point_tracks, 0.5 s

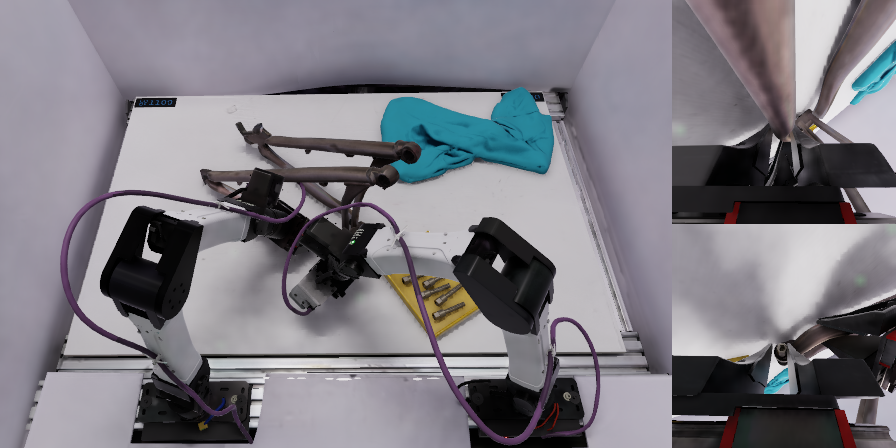R 19 73 1028, -18 19 96, -72 -70 0, 25. L -48 32 1057, 46 13 88, 50 -85 -14, 28. Camera 953, -2 -51 -86
0: (357.8, 250.7, 0.913)
1: (352.5, 265.9, 1.028)
2: (337.4, 251.1, 1.028)
10: (283.5, 232.5, 0.951)
11: (319.3, 229.1, 1.053)
12: (308.4, 247.8, 1.060)

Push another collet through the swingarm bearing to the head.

0: (355.1, 252.0, 0.910)
1: (351.3, 267.4, 1.026)
2: (334.5, 251.5, 1.026)
10: (282.4, 230.2, 0.951)
11: (314.9, 232.2, 1.056)
12: (310.4, 240.0, 1.059)
